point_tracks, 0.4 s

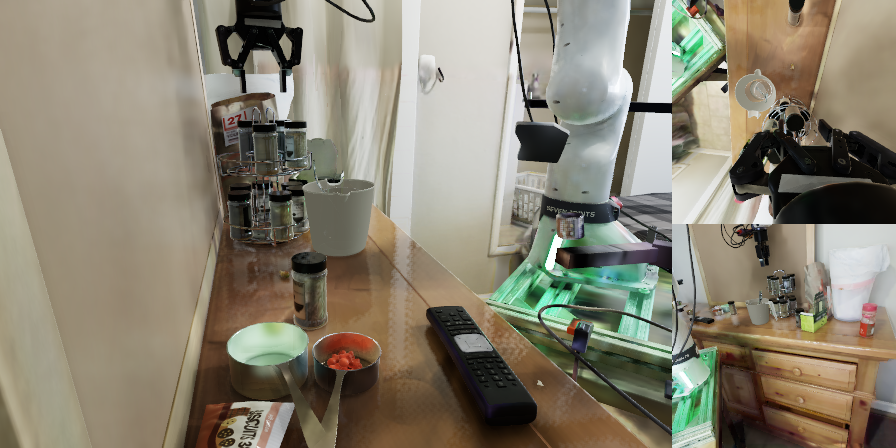R -123 -230 754, 1 96 29, -94 11 -31, 64. Camera 291, -1 -96 -29
0: (259.2, 11.8, 0.720)
1: (287.6, 88.7, 0.767)
2: (238.8, 89.2, 0.741)

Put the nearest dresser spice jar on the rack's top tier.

done
